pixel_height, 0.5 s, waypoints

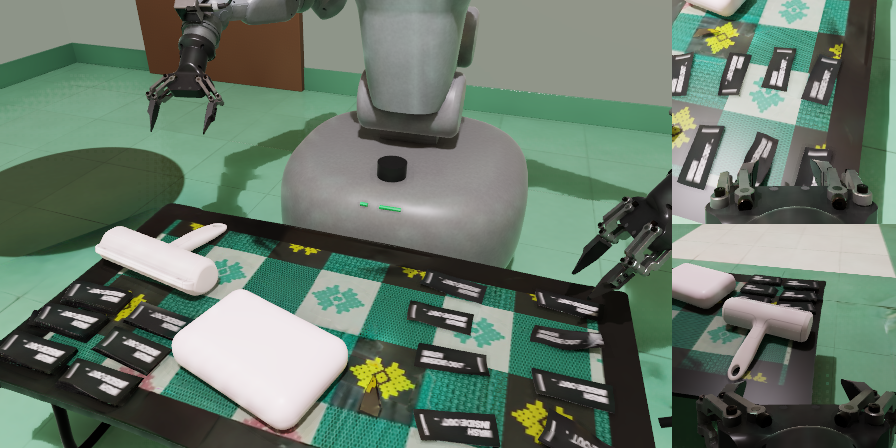R -286 358 858, -10 59 -80, -99 0 12, 97. L 324 417 507, -52 85 -3, 7 8 99, 54. Camera 490, 0 55 84, 100 0 0

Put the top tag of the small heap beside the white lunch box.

L585318047505540483499
